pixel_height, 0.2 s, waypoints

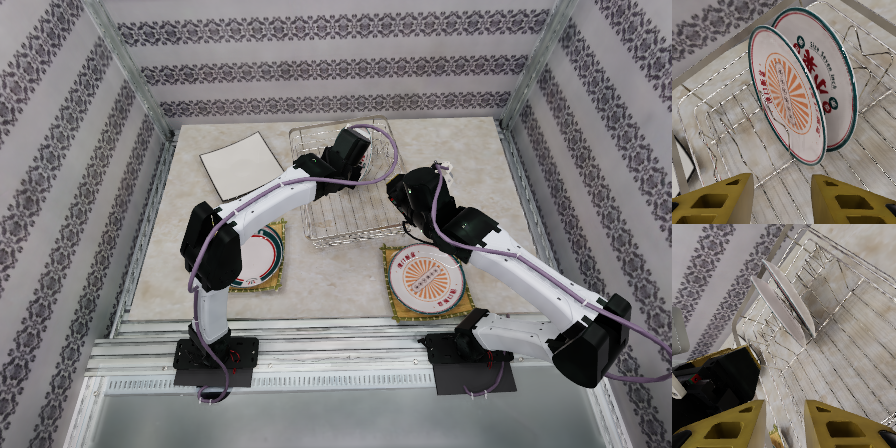R 125 675 495, -23 51 83, 61 74 -28, 17. L 3 728 616, 10 64 76, 89 28 -35, 27. Camera 939, -2 86 51, 100 2 0

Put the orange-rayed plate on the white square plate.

R433183265501493476499 L355162199490481482501
